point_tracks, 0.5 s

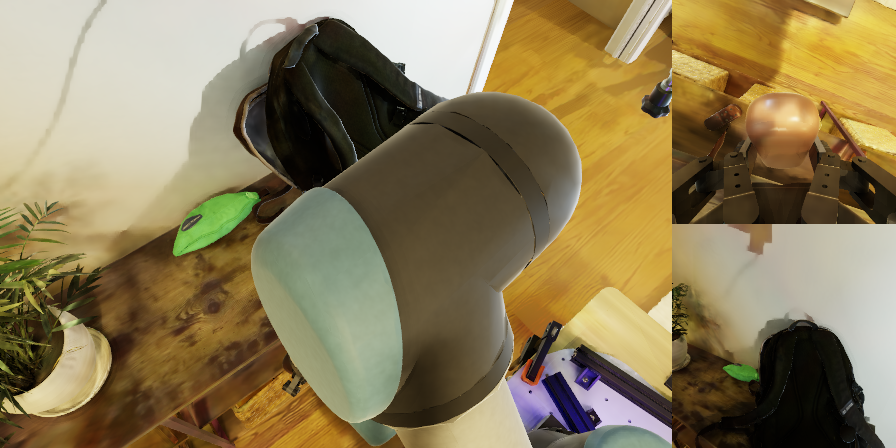R -51 259 863, -10 43 90, -53 74 -42, 46. Camera 1226, 0 -49 -87
0: (311.9, 353.1, 0.755)
1: (318.0, 349.7, 0.877)
2: (298.2, 381.0, 0.849)

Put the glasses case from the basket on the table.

0: (312.1, 341.9, 0.730)
1: (307.5, 345.7, 0.845)
2: (298.7, 357.7, 0.834)
